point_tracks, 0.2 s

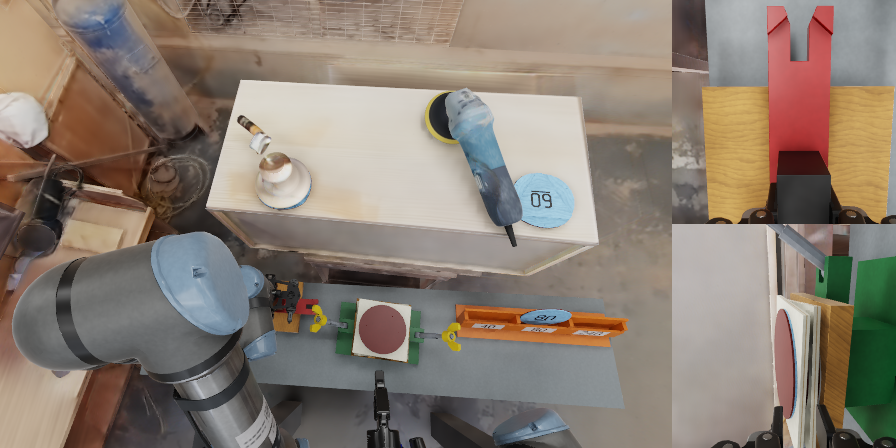R 109 381 877, 0 -86 51, 3 51 86, 26. L -182 232 1029, 4 36 93, -6 93 -35, 32. Camera 1770, -3 -35 -94
0: (382.9, 432.7, 0.815)
1: (380.2, 375.5, 0.857)
2: (378.9, 378.1, 0.896)
10: (264.5, 296.5, 0.917)
11: (272.6, 312.2, 1.020)
12: (274.9, 294.4, 1.038)

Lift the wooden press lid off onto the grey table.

0: (383.0, 432.8, 0.815)
1: (380.3, 375.5, 0.857)
2: (379.0, 378.1, 0.896)
10: (265.0, 296.7, 0.921)
11: (273.8, 306.9, 1.029)
12: (274.7, 300.0, 1.036)
